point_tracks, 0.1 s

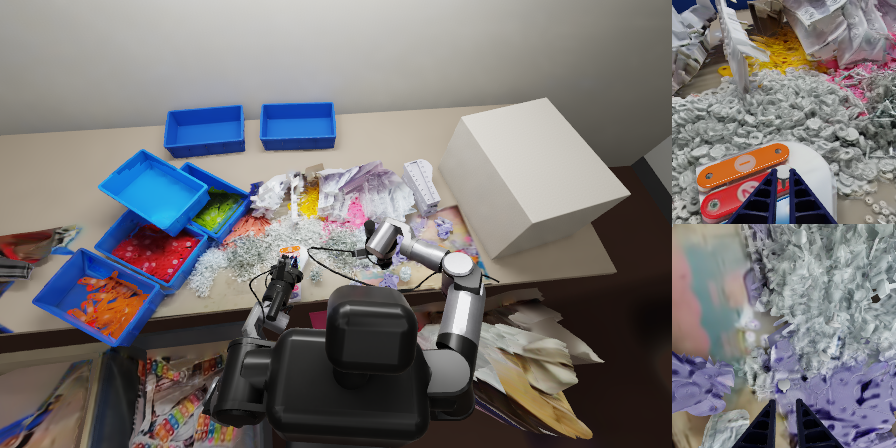R 190 136 1306, 7 37 93, -7 -93 37, 15. L -163 129 1291, 22 -66 72, 97 23 -8, 10. Camera 1284, 2 -48 -88
0: (386.2, 249.4, 1.195)
1: (384.5, 262.6, 1.300)
2: (383.4, 254.1, 1.313)
10: (284.1, 281.1, 1.204)
11: (297.9, 257.9, 1.289)
12: (290.6, 256.1, 1.292)

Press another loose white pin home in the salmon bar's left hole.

0: (387.5, 249.3, 1.205)
1: (386.9, 263.0, 1.308)
2: (385.6, 254.4, 1.323)
10: (284.6, 282.2, 1.210)
11: (297.2, 258.7, 1.295)
12: (292.3, 257.5, 1.297)
